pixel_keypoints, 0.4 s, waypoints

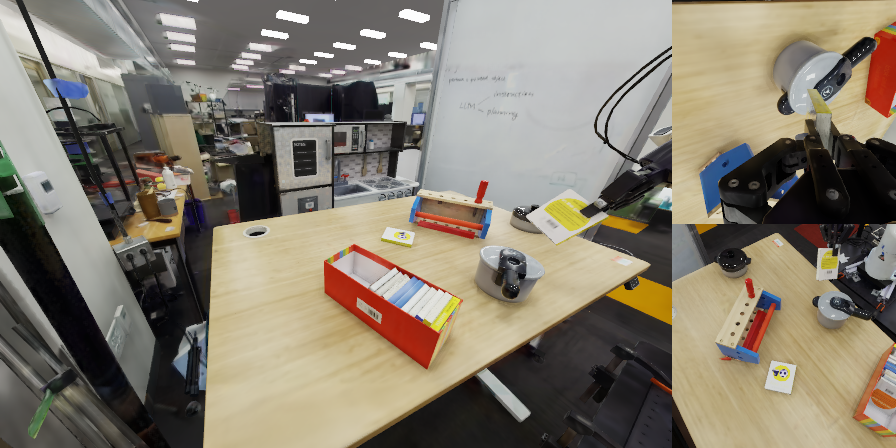R 549 -24 496, -60 65 47, -76 -26 -60, 13. Camera 406, 2 -89 -45

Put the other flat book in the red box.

R765401474704472477705473484
